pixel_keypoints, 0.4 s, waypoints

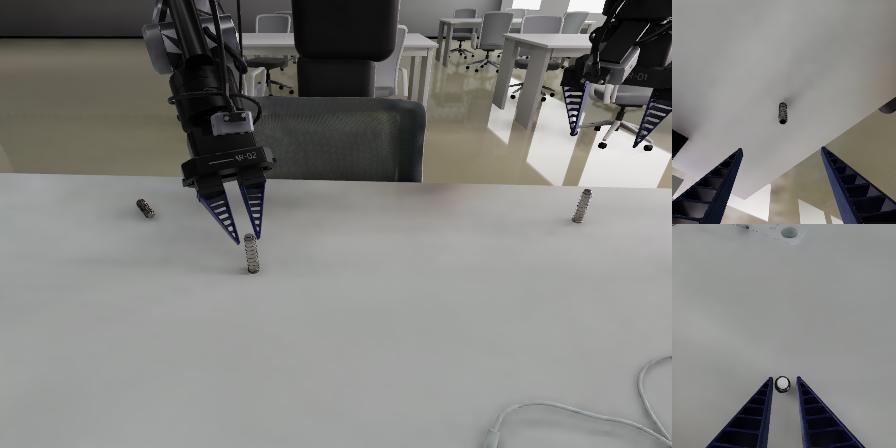R -119 14 507, 34 92 -17, -88 25 -41, 26. L 394 -131 558, 6 83 55, -66 -38 65, 80. Camera 330, 0 -86 -51

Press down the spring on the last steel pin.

R362344512404457524367468521 L796234500729355503808380497
